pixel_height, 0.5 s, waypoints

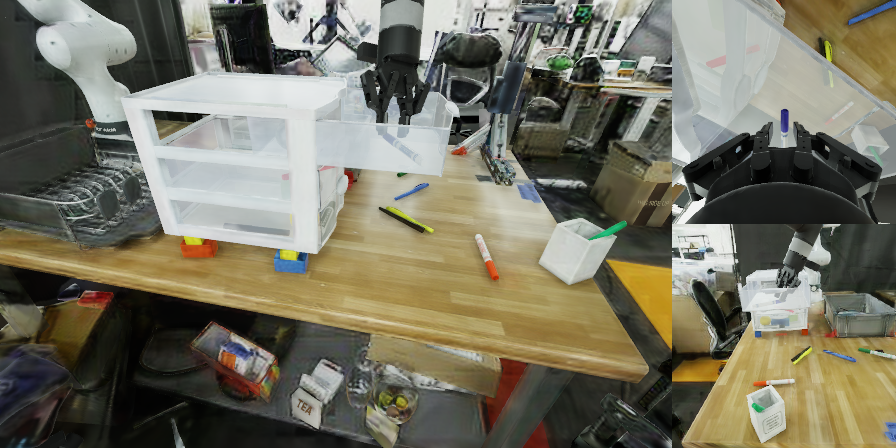R 106 175 592, -5 89 -45, 93 21 32, 34. Camera 423, 1 55 84, 100 -1 0

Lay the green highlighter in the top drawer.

R400088311500500500500
